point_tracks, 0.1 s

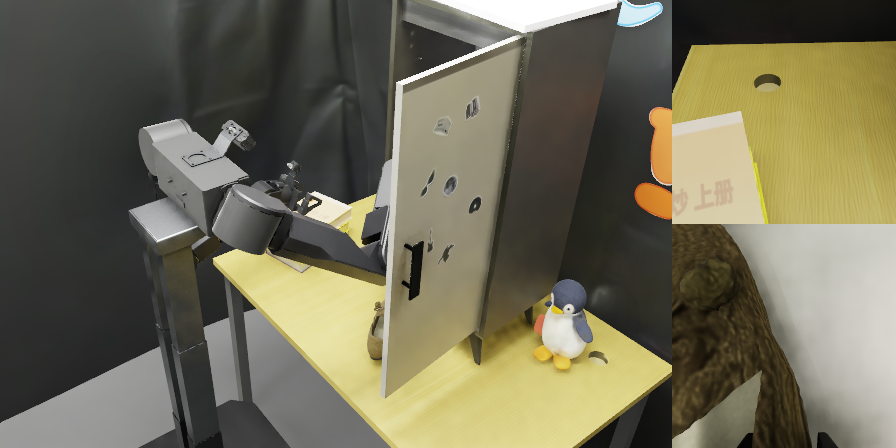R 294 -69 1871, 52 46 72, 20 75 -63, 22. L -82 -90 2104, 74 -1 67, 59 47 -65, 99. Camera 1394, 0 -83 -56
0: (424.9, 176.3, 1.785)
1: (441.5, 193.1, 1.884)
2: (446.0, 204.4, 1.858)
10: (277.9, 194.0, 2.024)
11: (320.4, 203.5, 2.065)
12: (298.5, 186.2, 2.143)

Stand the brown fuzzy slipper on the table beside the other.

0: (425.3, 171.2, 1.775)
1: (443.1, 191.3, 1.868)
2: (445.3, 196.7, 1.855)
